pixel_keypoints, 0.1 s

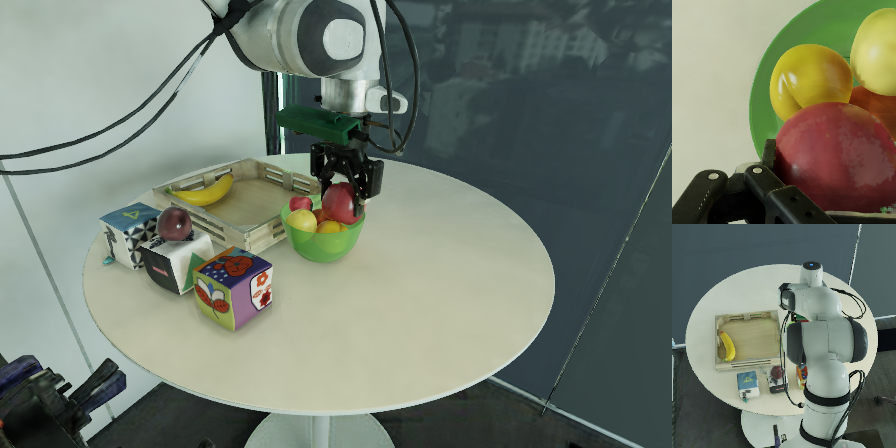R 11 -33 654, -5 87 49, -74 -35 56, 75. Camera 387, 3 -87 -49

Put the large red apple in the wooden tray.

R500332484509442500487429470
